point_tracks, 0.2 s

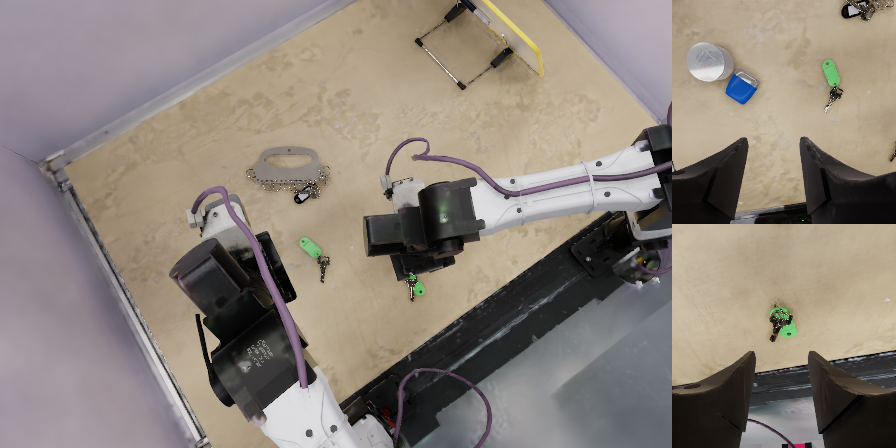R 143 79 745, 0 21 98, 96 -29 6, 46. L -117 85 611, -22 -29 93, 91 -40 10, 46. Camera 809, 0 -24 -97
0: (431.2, 259.5, 0.628)
1: (398.7, 273.5, 0.743)
2: (433.5, 262.7, 0.747)
10: (261.1, 323.4, 0.499)
11: (277.2, 272.5, 0.614)
12: (235.4, 291.2, 0.608)

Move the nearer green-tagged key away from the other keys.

0: (433.2, 258.9, 0.625)
1: (400.7, 273.0, 0.740)
2: (435.7, 262.3, 0.744)
10: (261.1, 323.4, 0.499)
11: (277.1, 272.6, 0.614)
12: (235.6, 291.2, 0.608)
